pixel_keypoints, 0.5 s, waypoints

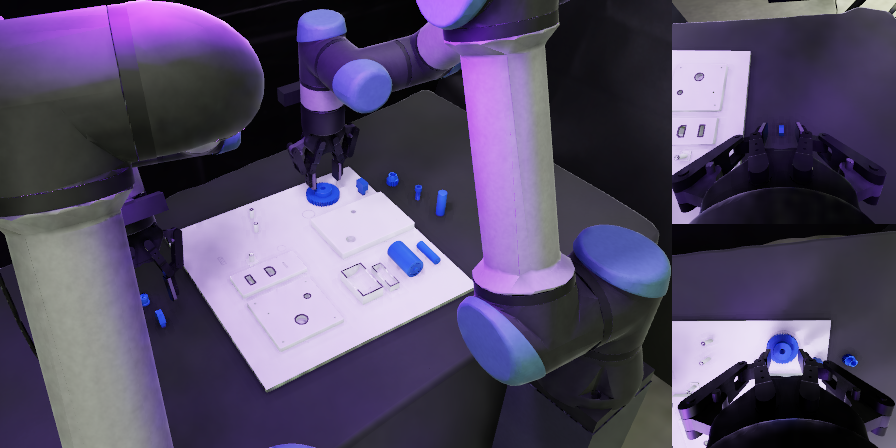R -21 -88 1301, 1 76 65, 85 -35 40, 43. L -271 108 1069, 25 93 27, -85 35 -41, 43. Camera 835, 0 -76 -65

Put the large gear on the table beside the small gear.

R485354507470447506502428508 L293496500299621499340594501
